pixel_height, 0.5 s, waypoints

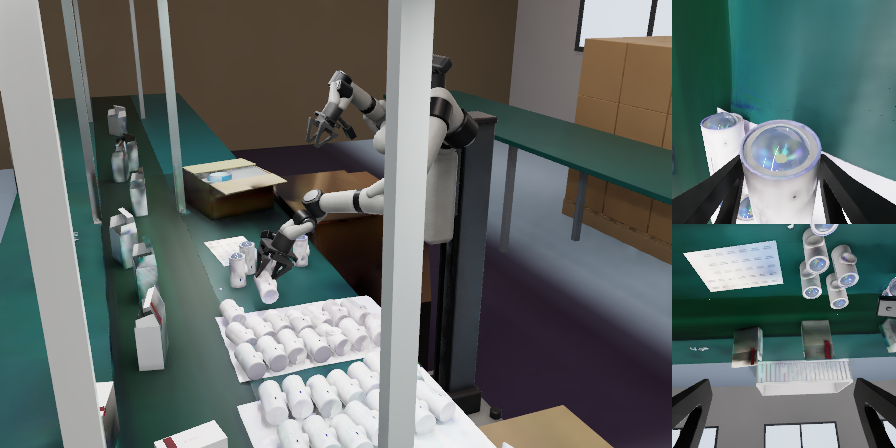R -72 468 2051, -54 81 -22, 33 -3 -94, 89. L -199 764 1668, -48 87 -15, 78 49 38, 47. Camera 853, 0 34 94, 100 0 0

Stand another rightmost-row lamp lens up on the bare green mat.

L290258106565499523487
